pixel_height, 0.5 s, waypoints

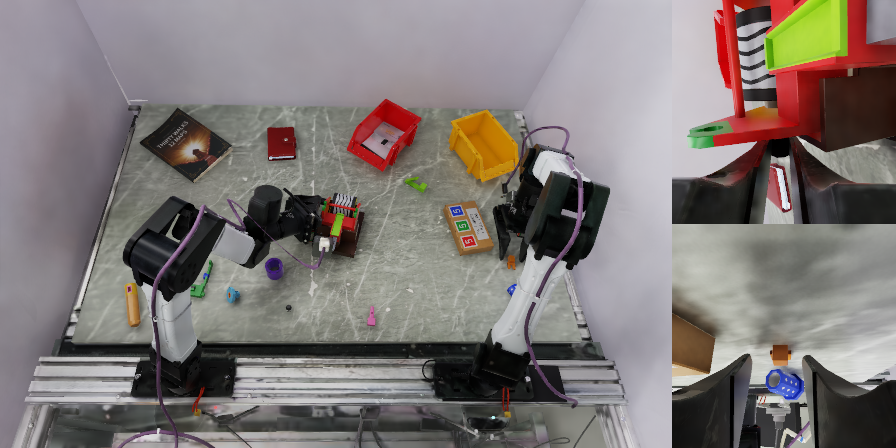R 451 935 492, -3 96 -29, 100 0 -9, 44. L -16 886 594, 78 34 52, -16 92 -36, 16. Camera 953, 3 85 52, 100 -3 0

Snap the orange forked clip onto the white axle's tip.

R512254016504500499499 L317204067499501499484
